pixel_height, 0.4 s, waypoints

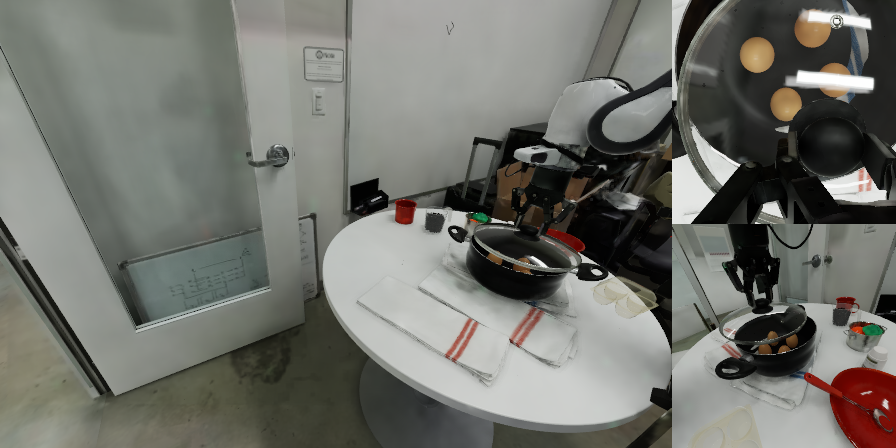R 507 329 612, -6 100 -4, 57 0 -82, 45. Camera 516, 0 46 89, 100 -1 0

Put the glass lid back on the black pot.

R524228179498498503460
